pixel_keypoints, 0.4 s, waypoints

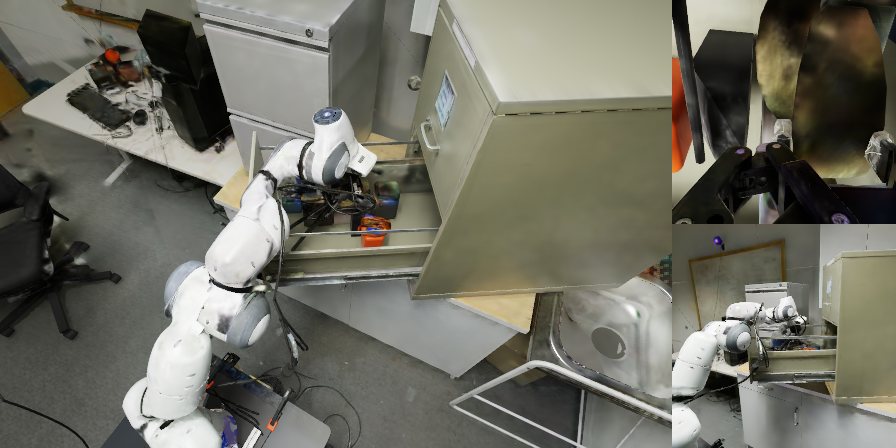R 74 -106 1110, 28 43 86, -17 -86 48, 50. Camera 1104, 0 -57 -82

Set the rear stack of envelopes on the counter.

R507382414524424428522412411
